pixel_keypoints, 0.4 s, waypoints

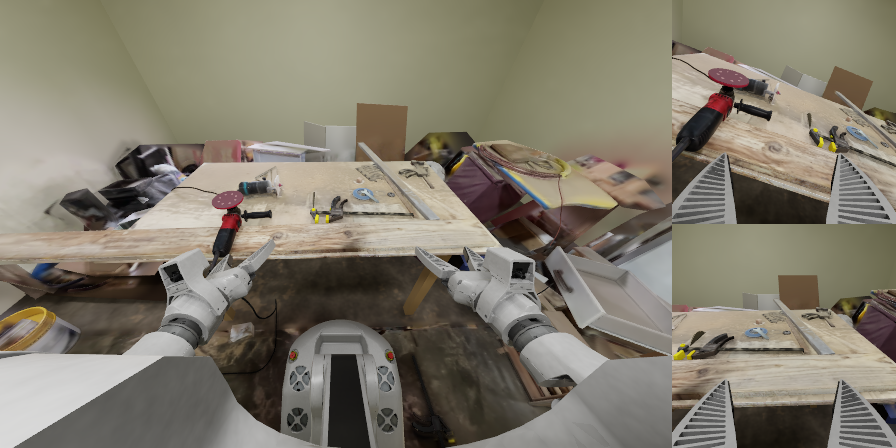R 282 71 500, -1 -37 93, 100 1 1, 119. L -229 73 505, 0 -37 93, 94 -32 -13, 119. Base. Camera 552, 0 -74 -67

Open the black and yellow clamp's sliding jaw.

B512485516
